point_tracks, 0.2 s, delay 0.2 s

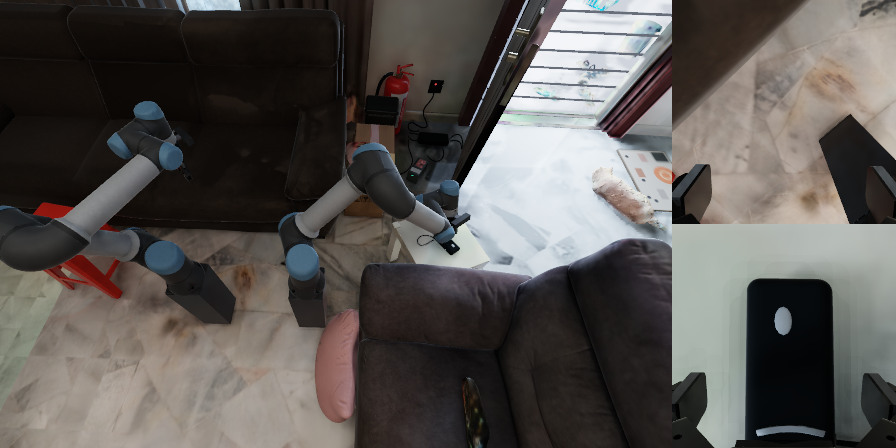R 522 61 1484, 20 74 65, -83 48 -29, 85. L -601 -202 1252, 0 55 83, 71 59 -39, 85. Camera 1698, 0 -53 -85
0: (448.6, 217.8, 1.407)
1: (455.9, 231.6, 1.499)
2: (439.6, 242.6, 1.469)
10: (170.3, 150.0, 1.152)
11: (190.5, 179.9, 1.232)
12: (176.6, 165.9, 1.272)

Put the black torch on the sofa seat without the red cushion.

0: (448.0, 220.5, 1.417)
1: (455.1, 234.0, 1.510)
2: (439.0, 245.0, 1.479)
10: (170.3, 150.0, 1.152)
11: (190.5, 179.9, 1.232)
12: (176.6, 165.9, 1.273)
